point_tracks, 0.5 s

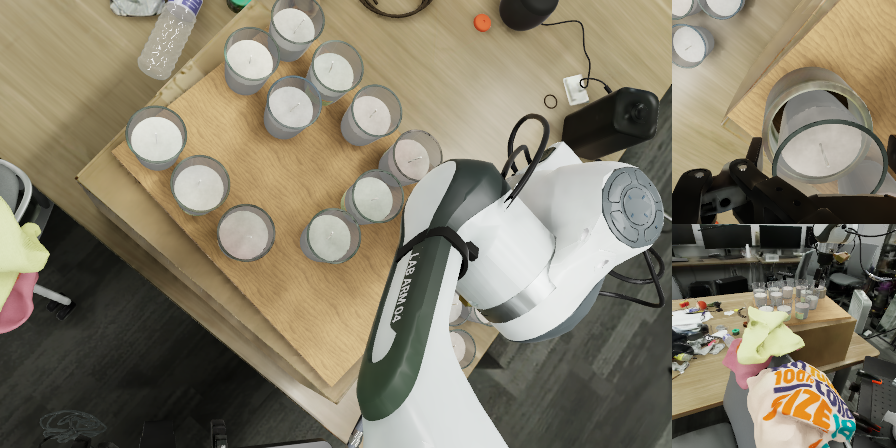R 155 -4 857, -26 2 97, -97 -4 -26, 80. Camera 1114, 26 -12 -96
0: (495.8, 219.0, 0.741)
1: (485.0, 223.0, 0.870)
2: (416.4, 219.5, 0.844)

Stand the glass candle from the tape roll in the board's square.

0: (496.4, 219.0, 0.741)
1: (468.4, 222.2, 0.863)
2: (434.8, 220.4, 0.851)
